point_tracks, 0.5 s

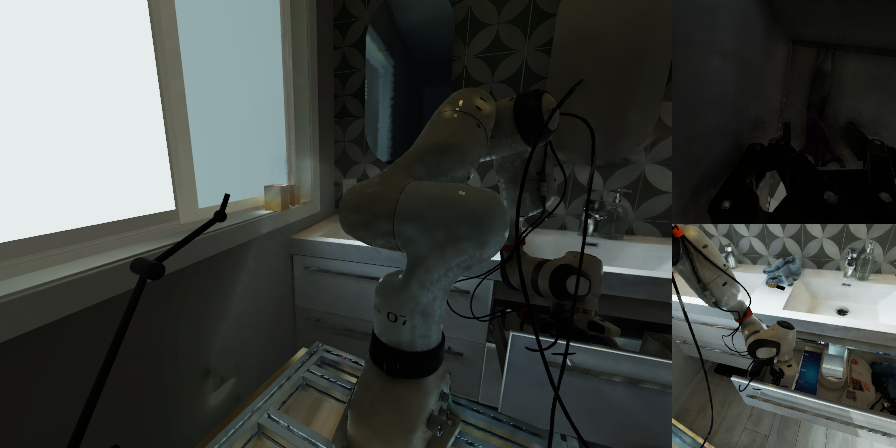R 548 415 725, -22 97 -1, 22 6 97, 57. Camera 324, -1 -97 -23
0: (566.1, 343.2, 0.727)
1: (564.3, 398.5, 0.688)
2: (548.3, 383.2, 0.762)

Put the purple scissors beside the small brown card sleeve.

0: (567.7, 342.7, 0.729)
1: (560.2, 392.2, 0.716)
2: (554.9, 387.1, 0.741)
